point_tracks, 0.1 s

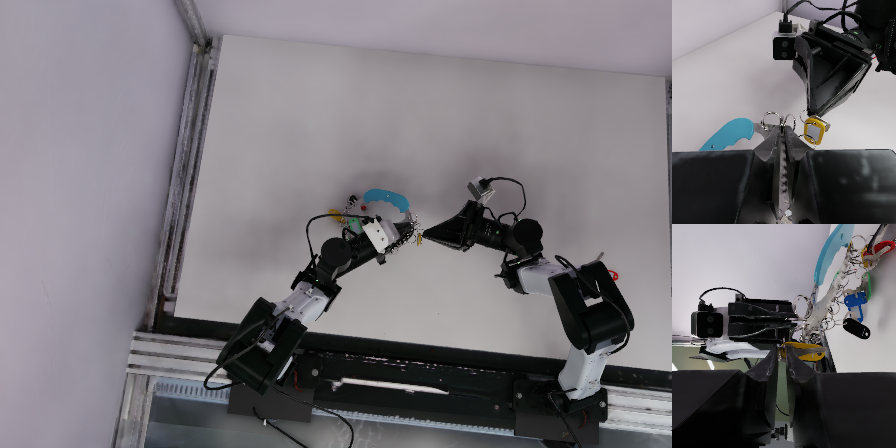R 197 16 1256, -95 -31 4, -2 18 98, 3. L 143 7 1256, 87 -48 15, 50 84 -21, 2. Camera 1369, 0 -23 -97
0: (487.2, 249.6, 1.252)
1: (432.4, 230.8, 1.245)
2: (430.4, 232.7, 1.268)
10: (355.1, 255.3, 1.237)
11: (407.8, 231.6, 1.253)
12: (402.3, 222.8, 1.258)

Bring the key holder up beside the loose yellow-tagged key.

0: (483.4, 249.4, 1.258)
1: (428.5, 232.3, 1.251)
2: (426.8, 233.8, 1.270)
10: (351.6, 259.2, 1.248)
11: (402.8, 234.6, 1.269)
12: (397.6, 226.7, 1.273)
